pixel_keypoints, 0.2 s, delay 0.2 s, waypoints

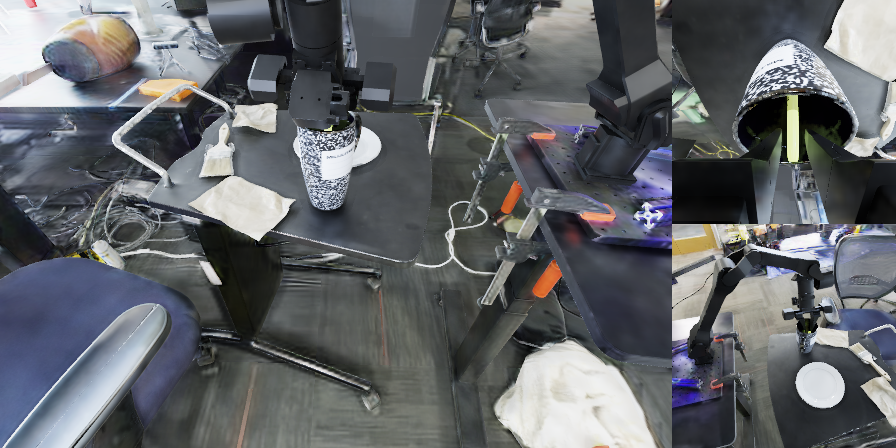R -13 -159 492, 5 38 92, -99 -12 11, 22. Camera 376, 1 -72 -69

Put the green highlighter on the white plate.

R484253530507354522478350523
